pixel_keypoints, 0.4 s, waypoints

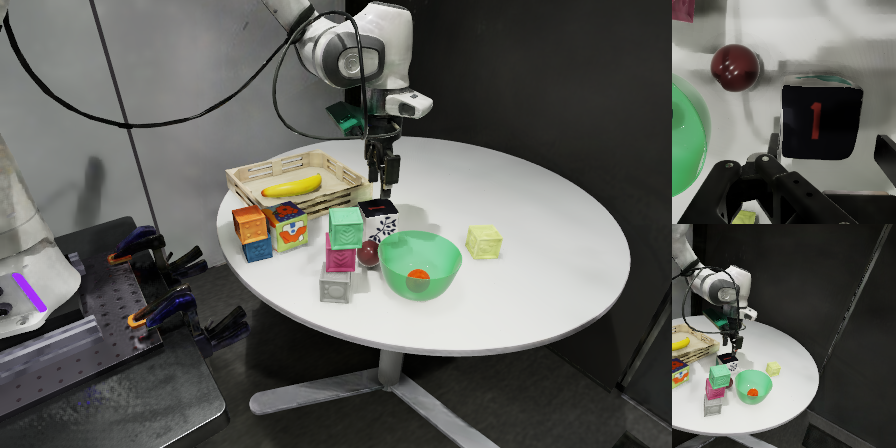R 92 -76 866, 0 85 53, -24 -51 83, 75. Camera 521, 0 -85 -53

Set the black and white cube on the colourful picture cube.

R544418549548512542533475550
